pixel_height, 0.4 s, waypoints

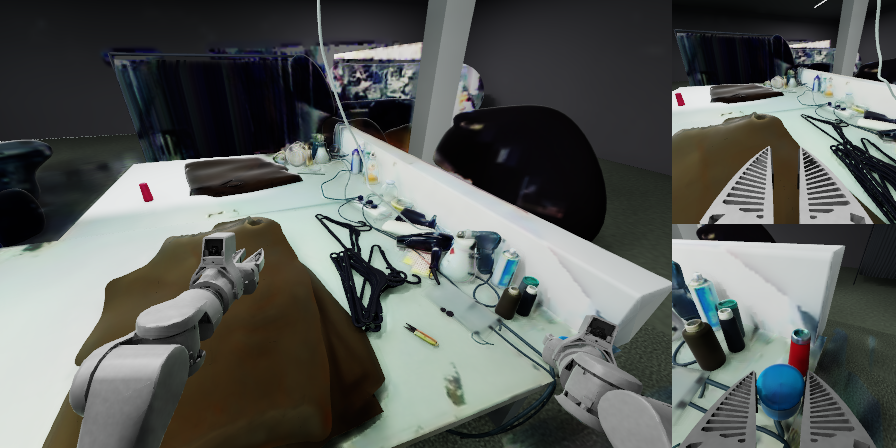R 554 577 412, 57 57 60, 72 1 -69, 63. L -209 399 543, -1 31 95, 100 0 1, 34. Base. Camera 649, 0 50 87, 100 0 0

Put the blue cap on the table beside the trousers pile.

R500322095507447491481 L251254250500500500501 B500500500
